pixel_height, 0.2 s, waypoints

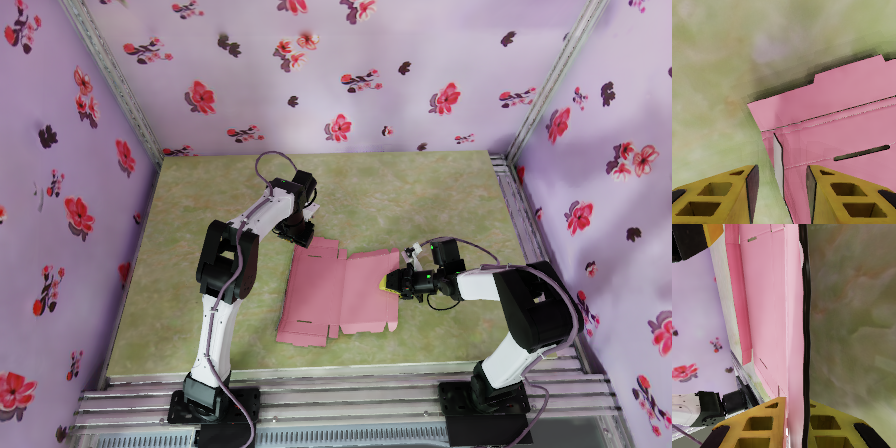R 129 929 420, -88 46 10, 46 89 -6, 2. L -101 946 564, 3 100 8, 91 1 -41, 27. Camera 986, 1 84 55, 100 -1 0

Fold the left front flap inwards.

R383286056500500500498 L298244022500499499501
